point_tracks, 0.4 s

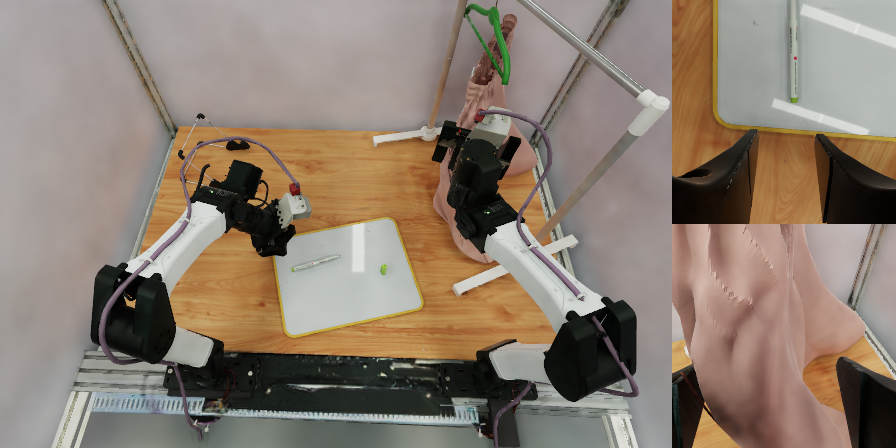R 285 -171 846, 32 -78 54, 95 27 -16, 87. L -125 44 941, 60 27 76, 29 81 -51, 39. Camera 963, -1 -53 -85
0: (463.9, 183.8, 0.781)
1: (446.9, 136.2, 0.855)
2: (498.3, 148.5, 0.837)
10: (242.2, 229.4, 0.851)
11: (284.9, 253.4, 0.926)
12: (279.4, 232.3, 0.957)

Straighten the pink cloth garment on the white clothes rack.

0: (467.5, 199.0, 0.739)
1: (448.7, 150.1, 0.816)
2: (498.7, 160.4, 0.800)
10: (242.2, 229.3, 0.851)
11: (285.0, 253.4, 0.926)
12: (279.4, 232.2, 0.957)
